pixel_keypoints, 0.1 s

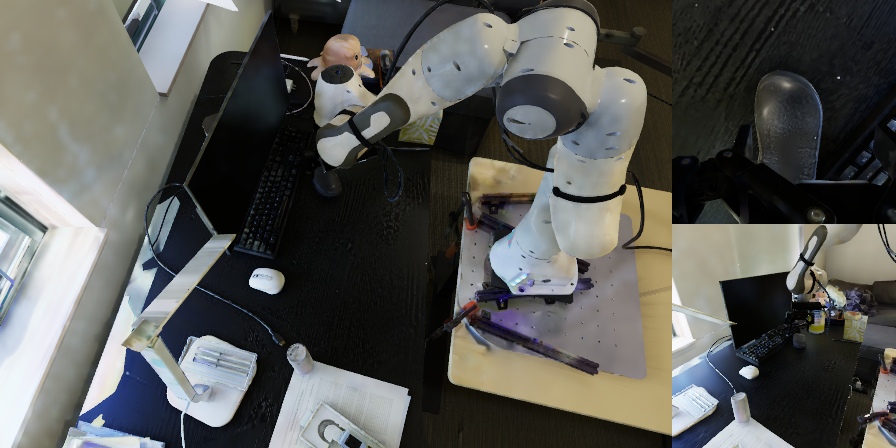R -25 -143 1187, -8 49 87, -91 32 -26, 88. Camera 1102, 1 -46 -89

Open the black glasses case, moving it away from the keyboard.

R489365520506399519468416519
